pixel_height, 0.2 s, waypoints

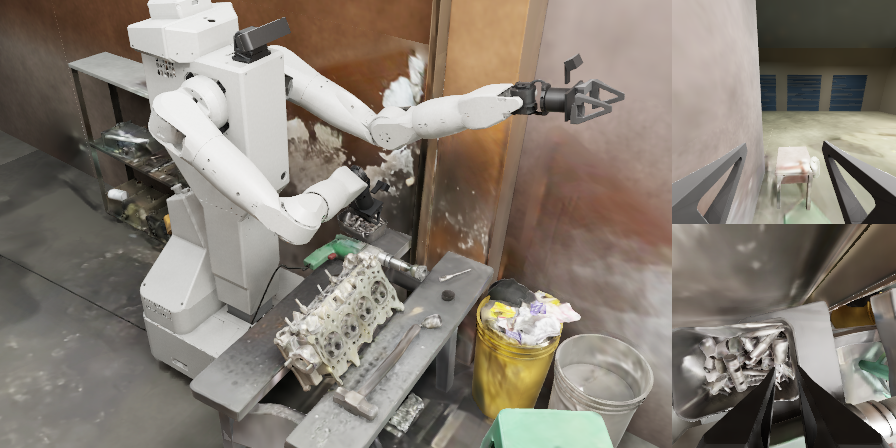R 128 1229 1812, 34 91 22, 68 -7 -73, 25. L 617 589 1340, 78 -21 -59, -60 0 -80, 89. Camera 1305, 0 56 83, 100 0 0

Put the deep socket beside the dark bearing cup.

R374223061500498500501 L613102716
